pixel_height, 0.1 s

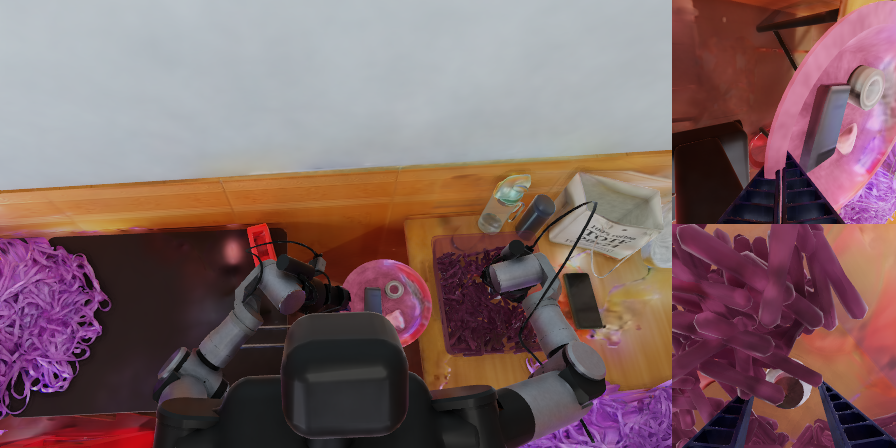R 453 1330 405, 16 96 21, 80 0 -60, 57. L 30 1249 329, 56 83 8, 82 -56 11, 4. Camera 1331, 0 91 42, 100 0 0

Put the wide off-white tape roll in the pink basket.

R497290000500500500501 L348309081500500500496
